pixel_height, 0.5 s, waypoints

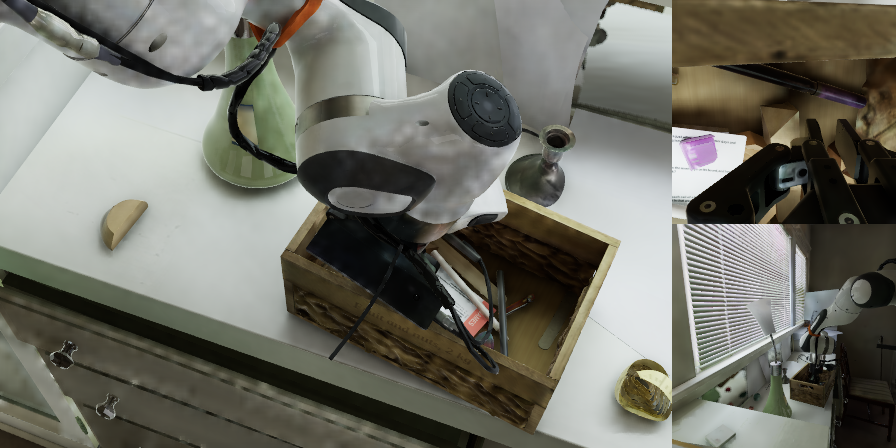R 30 843 534, -26 95 17, -82 -31 48, 19. Camera 879, 0 82 58, 100 0 0

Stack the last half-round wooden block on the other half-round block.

R373264032497499499499
